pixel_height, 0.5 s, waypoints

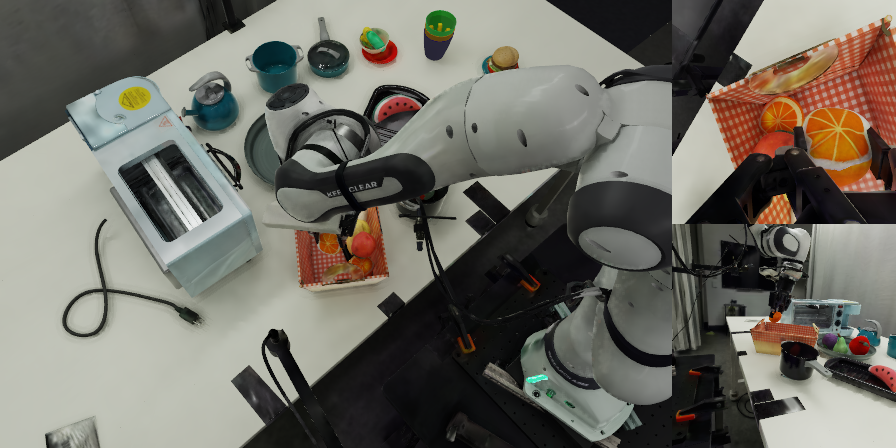R -19 916 427, 17 96 -23, -95 22 23, 45. Camera 1059, -1 89 45, 100 1 0

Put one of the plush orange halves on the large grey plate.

R303185161512436523460
